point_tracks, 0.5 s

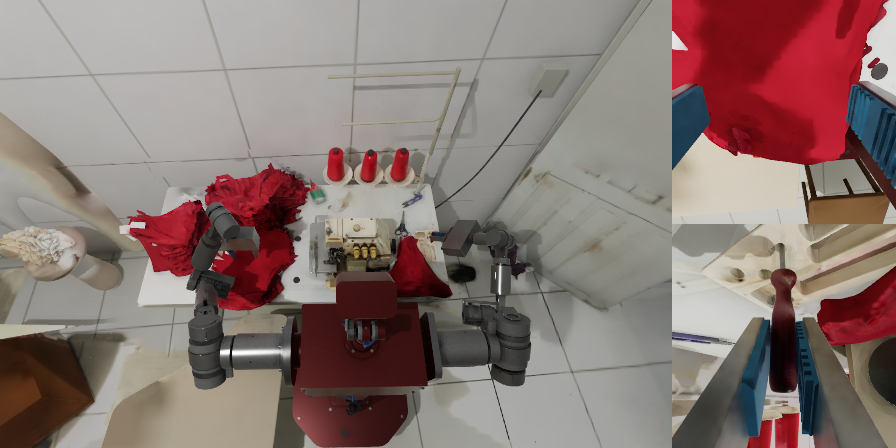R 394 49 1420, -58 -2 81, -57 73 -38, 13. L -320 106 1247, 5 48 88, 100 0 -5, 74. Camera 1330, -1 -49 -87
0: (460.5, 237.8, 1.322)
1: (436.4, 233.2, 1.426)
2: (432.6, 239.3, 1.413)
10: (234.6, 239.1, 1.141)
11: (258.0, 254.1, 1.244)
12: (231.6, 254.1, 1.249)

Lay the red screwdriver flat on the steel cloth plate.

0: (456.0, 231.4, 1.232)
1: (430.5, 229.7, 1.335)
2: (428.9, 234.5, 1.330)
10: (234.6, 239.0, 1.141)
11: (258.0, 254.1, 1.244)
12: (231.6, 254.1, 1.249)
